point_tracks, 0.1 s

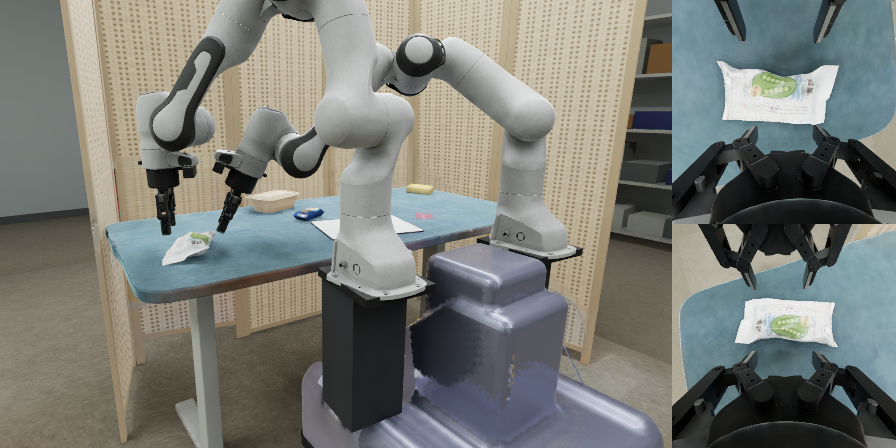R -301 4 1175, -43 89 14, -20 -25 95, 85. L -427 10 1140, 2 97 25, 22 24 -95, 85. Camera 364, 0 -97 -25
0: (240.0, 184.4, 1.158)
1: (220.8, 230.7, 1.125)
2: (222.5, 220.8, 1.224)
10: (163.6, 181.3, 1.111)
11: (166.2, 233.1, 1.091)
12: (171.7, 223.1, 1.190)

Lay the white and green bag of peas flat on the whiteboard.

0: (239.7, 193.6, 1.167)
1: (219.0, 239.2, 1.136)
2: (222.6, 228.6, 1.236)
10: (152.5, 186.8, 1.128)
11: (154.5, 238.0, 1.108)
12: (163.2, 227.2, 1.209)
